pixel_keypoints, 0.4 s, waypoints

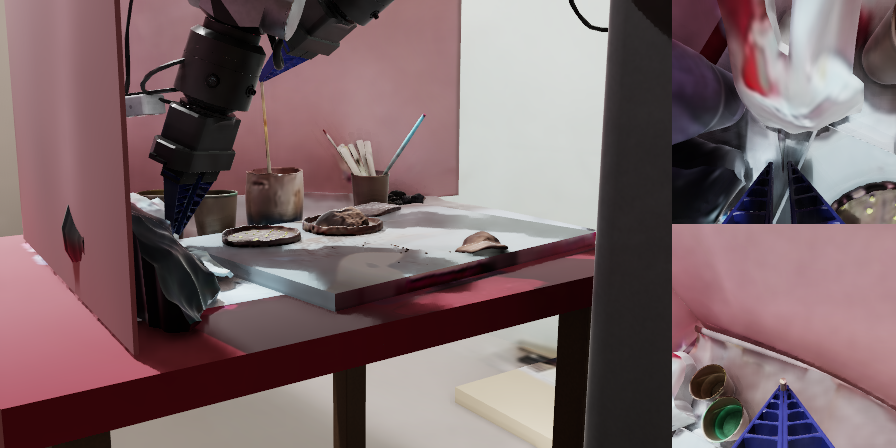R -104 -214 1114, -76 47 45, 47 -8 88, 2. L -191 3 914, -36 90 26, 39 -10 91, 14. Camera 215, 0 -98 -18

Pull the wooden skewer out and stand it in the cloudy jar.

R490253514425325514433326511 L370364500348502502330507498
